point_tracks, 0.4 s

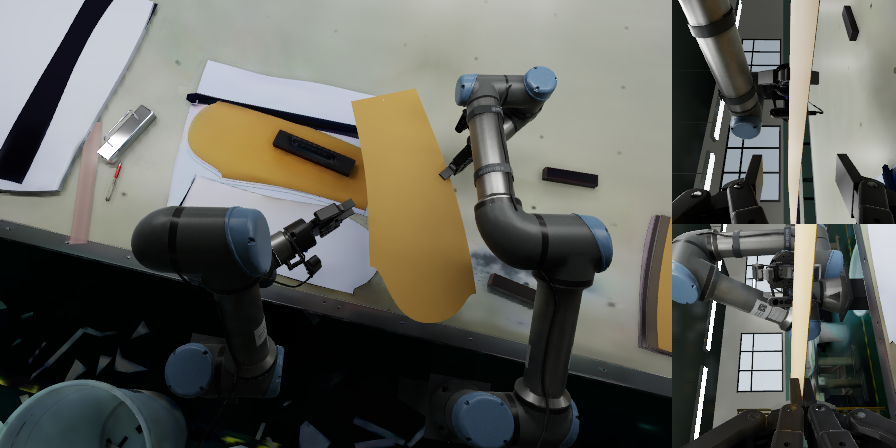R 273 -123 1109, -76 62 -18, 0 29 96, 2. L 34 -40 1082, 85 -49 16, 0 30 95, 51. Camera 1261, 0 -29 -96
0: (478.4, 147.0, 1.131)
1: (445.8, 173.4, 1.098)
2: (443.8, 176.8, 1.119)
10: (307.7, 232.1, 1.063)
11: (349.6, 212.5, 1.116)
12: (350.4, 202.7, 1.048)

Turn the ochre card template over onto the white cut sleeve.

0: (475.6, 146.4, 1.134)
1: (443.4, 173.0, 1.101)
2: (441.6, 176.3, 1.120)
10: (309.1, 233.9, 1.065)
11: (351.2, 214.4, 1.116)
12: (352.1, 205.2, 1.049)
